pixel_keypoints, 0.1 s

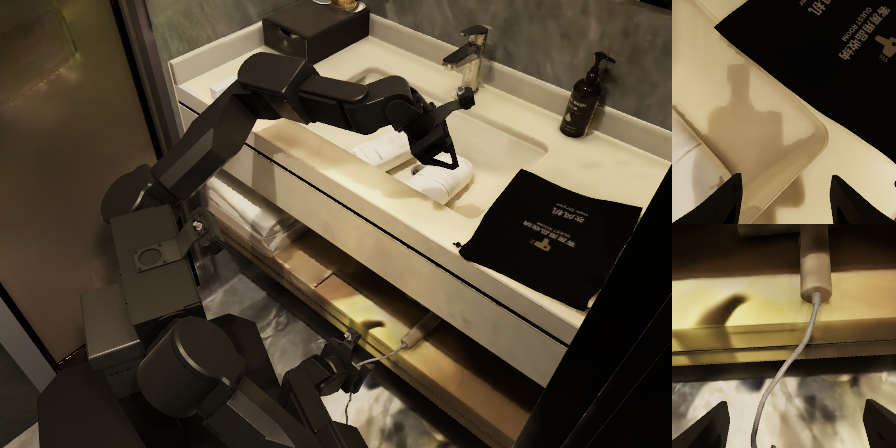R 54 313 1271, 59 -4 81, 71 51 -49, 69. L 213 -127 1020, 66 50 56, 5 72 -69, 46. Base. Camera 760, 0 -70 -71

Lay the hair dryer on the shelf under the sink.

R492720500508682501538720499 L576341500616418498610382502 B490500500
